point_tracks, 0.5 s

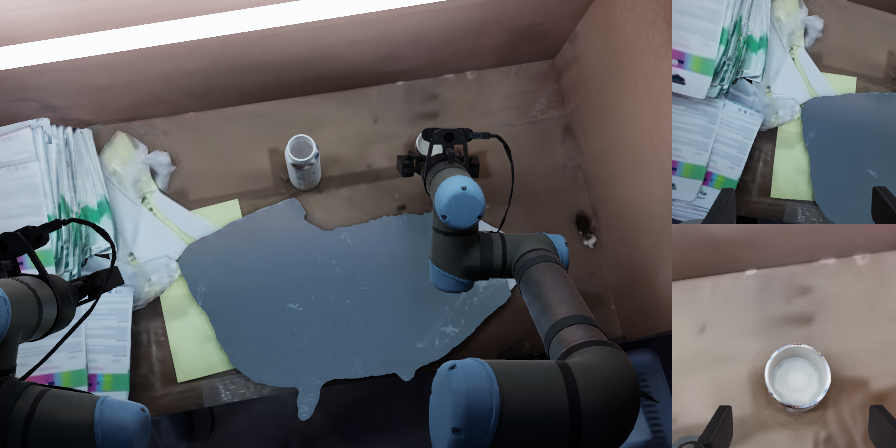R 191 -134 1391, 0 -36 93, 100 1 0, 88. L -353 96 1000, 4 -2 100, 92 -40 -5, 87. Camera 1405, 0 -23 -97
0: (442.1, 173.3, 1.279)
1: (406.1, 155.3, 1.391)
2: (461.2, 155.7, 1.391)
10: (46.5, 303.7, 0.880)
11: (119.3, 277.5, 0.998)
12: (50.4, 307.4, 1.002)

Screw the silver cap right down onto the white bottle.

0: (439.1, 167.1, 1.321)
1: (404.3, 150.1, 1.433)
2: (457.8, 150.5, 1.433)
